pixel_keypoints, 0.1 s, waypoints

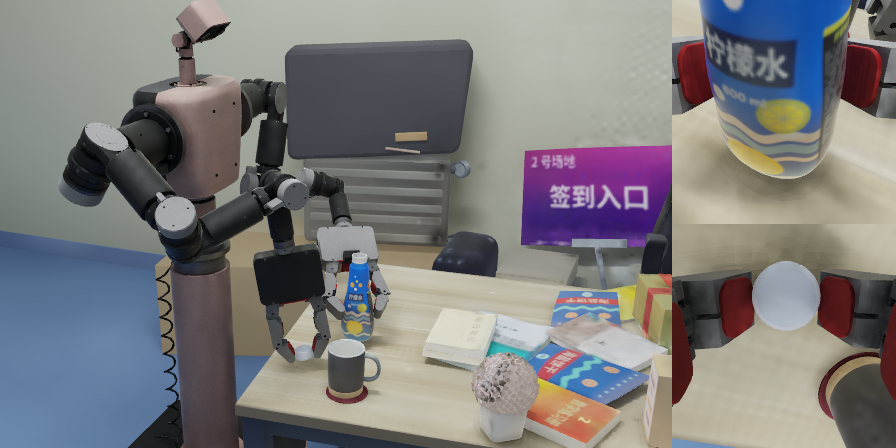R -74 300 1794, 14 92 36, 99 -16 2, 32. L 55 215 1862, 13 74 -65, -99 5 -14, 53. Camera 931, 0 -94 -34

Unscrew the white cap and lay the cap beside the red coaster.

R460627500458699500477694500 L516575500518635501528634498
